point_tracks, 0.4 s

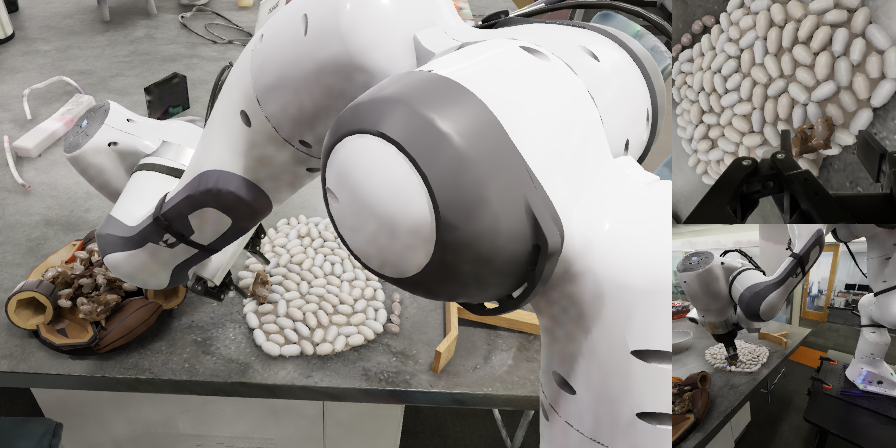R -124 77 877, 40 52 75, -51 81 -29, 55. Camera 717, 1 -76 -65
0: (205.6, 235.1, 0.787)
1: (265.4, 255.5, 0.888)
2: (237.6, 298.2, 0.866)

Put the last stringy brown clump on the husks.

0: (210.8, 240.5, 0.800)
1: (267.9, 262.3, 0.900)
2: (243.1, 300.2, 0.880)
